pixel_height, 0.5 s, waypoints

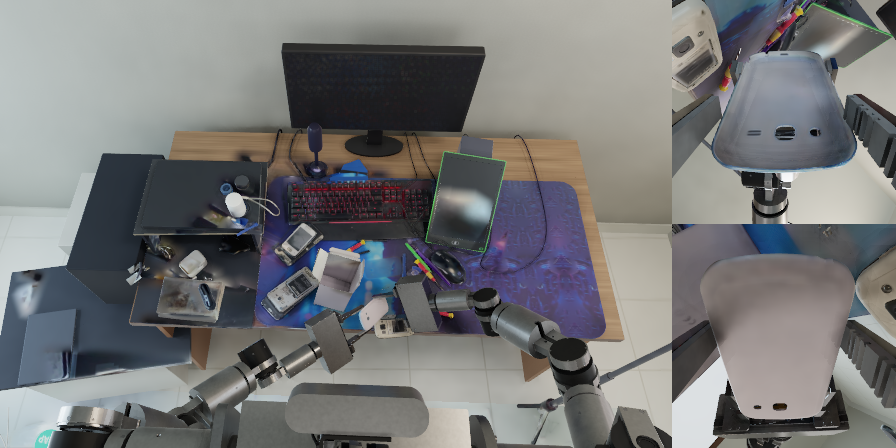R 109 1328 476, -84 54 11, 34 67 -66, 61. L 59 1317 439, 81 15 57, -33 -69 65, 60. Camera 1402, -1 87 49, 100 1 0

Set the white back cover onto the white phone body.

R381307073500500500497 L363319085500500500517
